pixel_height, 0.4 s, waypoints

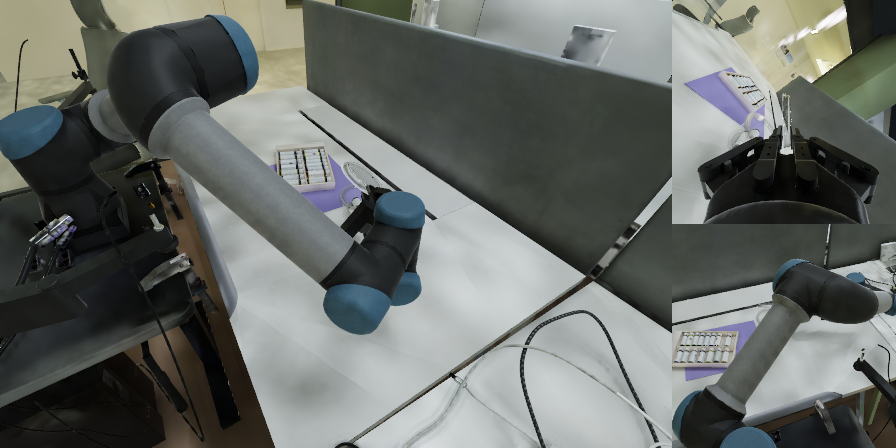R 79 443 611, -10 3 99, 57 -82 8, 12. Camera 583, 0 66 75, 100 0 0

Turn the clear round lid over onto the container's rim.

R368211086509498430488
